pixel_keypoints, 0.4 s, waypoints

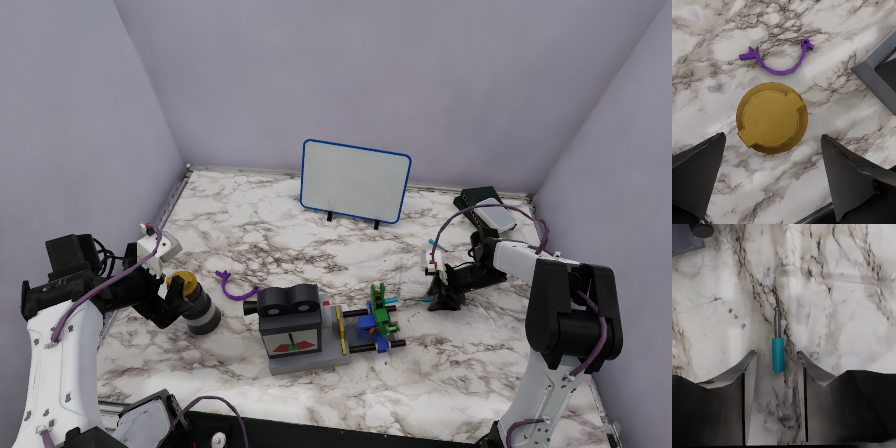R 240 188 875, -73 38 57, 9 -77 63, 36. L -326 134 700, 43 -8 90, 81 47 -35, 87. Camera 810, 3 -63 -78

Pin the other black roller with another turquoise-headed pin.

R639591501595624504594598498 L280625500356620501324580499
